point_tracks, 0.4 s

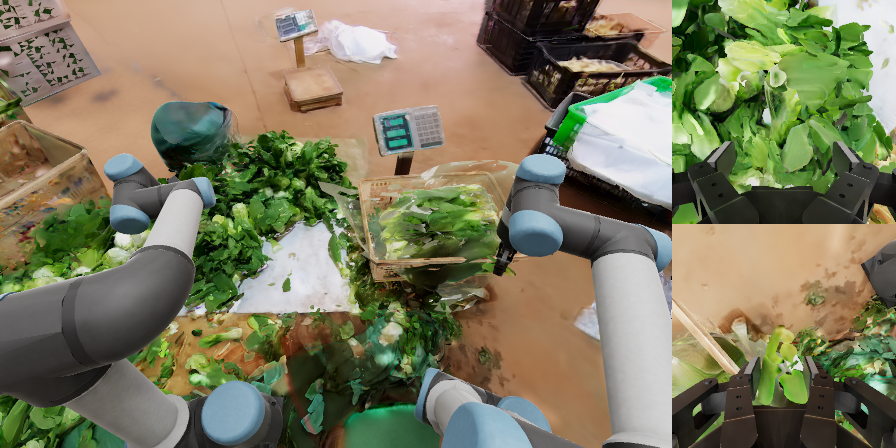R 416 99 786, 12 70 71, -57 63 -53, 38. L -467 17 984, 15 53 83, 65 58 -49, 85. Camera 987, -1 -64 -77
0: (515.5, 230.9, 0.701)
1: (504.8, 255.6, 0.801)
2: (498.3, 271.7, 0.770)
10: (164.4, 207.4, 0.884)
11: (194.8, 239.4, 0.958)
12: (180.8, 219.8, 1.010)

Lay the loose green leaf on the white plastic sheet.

0: (464.8, 208.8, 0.633)
1: (457.8, 242.3, 0.726)
2: (457.0, 249.1, 0.713)
